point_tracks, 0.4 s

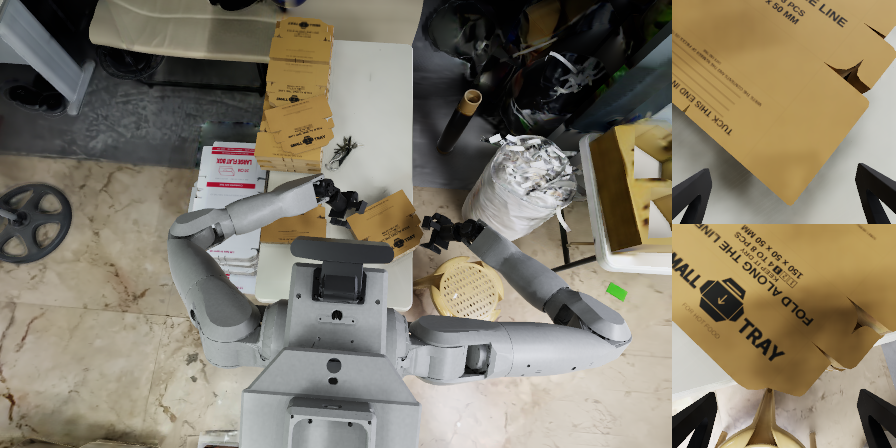R 331 37 1398, -53 5 84, 32 -91 26, 89. L 61 -29 1420, 51 44 74, -36 89 -29, 90. Camera 1470, 1 -30 -95
0: (451.8, 232.9, 1.296)
1: (422.2, 247.8, 1.384)
2: (429.7, 220.6, 1.412)
10: (336.0, 200.4, 1.331)
11: (347.1, 229.3, 1.404)
12: (357.2, 203.3, 1.436)

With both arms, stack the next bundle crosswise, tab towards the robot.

0: (449.2, 235.2, 1.320)
1: (420.5, 250.2, 1.407)
2: (427.8, 223.0, 1.436)
10: (335.7, 202.9, 1.354)
11: (346.9, 231.0, 1.428)
12: (356.6, 205.2, 1.459)
